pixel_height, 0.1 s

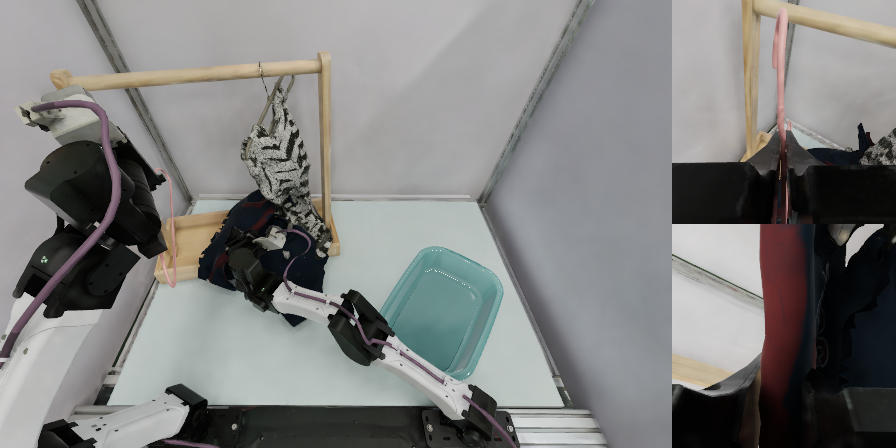R -280 659 565, -18 -5 98, 50 85 13, 23. L -337 283 400, -53 -9 84, 85 -13 52, 3. Camera 825, 0 74 67, 100 0 0

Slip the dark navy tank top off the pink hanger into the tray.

R243230164499503500477 L124157542500500500497
